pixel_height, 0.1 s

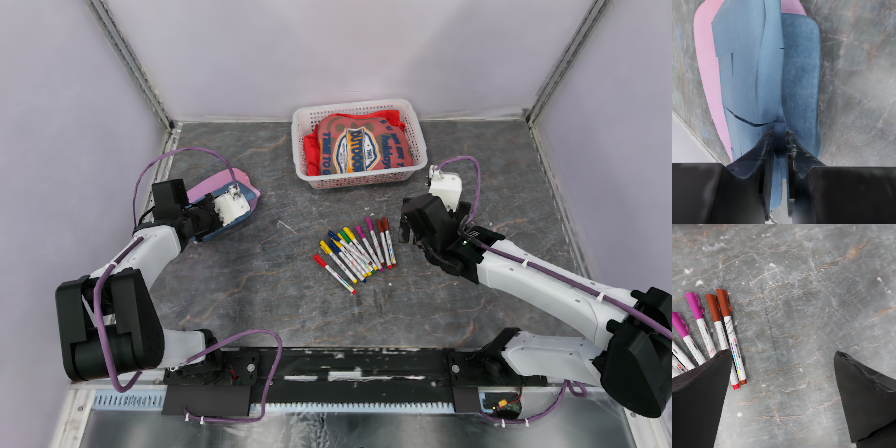R 191 722 398, 11 61 79, 99 -1 -13, 81. L -325 777 461, 23 73 65, 43 52 -74, 9. Camera 863, -2 87 49, 100 2 0

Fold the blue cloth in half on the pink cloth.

R427227142 L212212103510499501491
